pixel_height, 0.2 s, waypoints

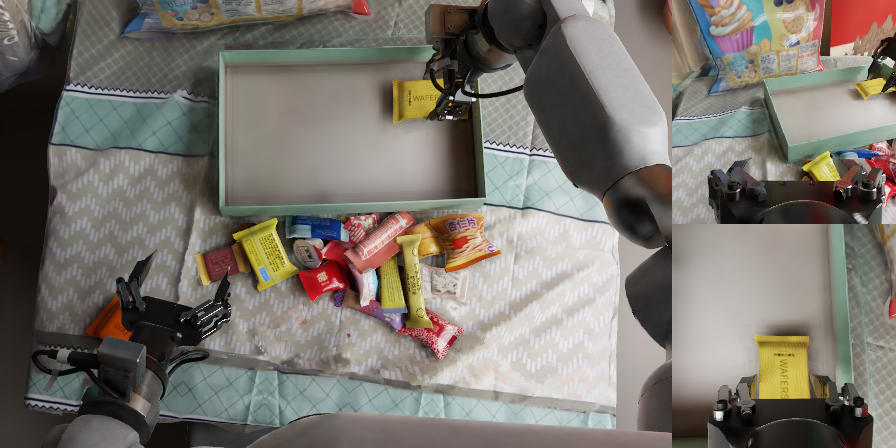R 129 1150 433, -28 96 -1, -4 -1 100, 59. L -173 1034 180, 19 60 77, 97 -1 -23, 88. Camera 1176, 0 98 21, 100 0 0

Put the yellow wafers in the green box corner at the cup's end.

R429100018500500499497
